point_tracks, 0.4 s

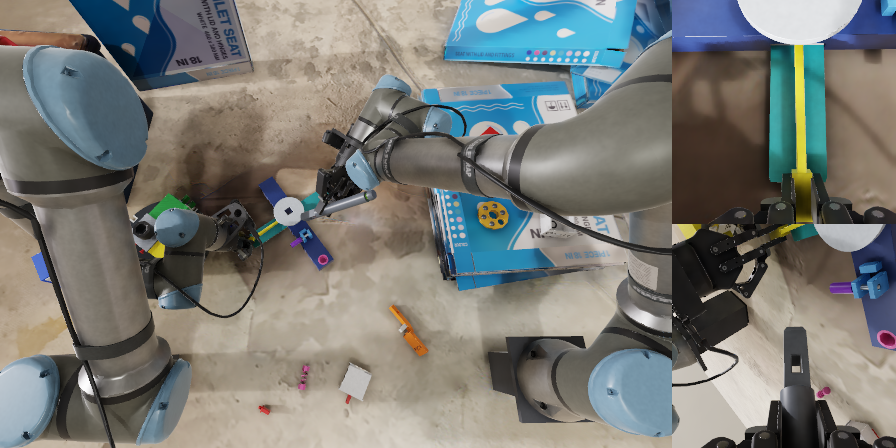R -28 -33 794, -50 83 25, 66 18 73, 24. L -246 48 941, 22 13 97, 60 76 -24, 13. Camera 945, 1 -33 -94
0: (350.2, 165.4, 0.764)
1: (317.7, 207.8, 0.778)
2: (330.7, 211.8, 0.810)
10: (224.7, 236.8, 0.825)
11: (251.1, 245.7, 0.937)
12: (244.8, 236.4, 0.945)

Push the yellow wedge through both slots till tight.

0: (350.2, 165.4, 0.764)
1: (321.4, 209.0, 0.787)
2: (327.2, 210.8, 0.801)
10: (222.9, 237.8, 0.824)
11: (248.3, 244.8, 0.937)
12: (244.5, 239.2, 0.942)
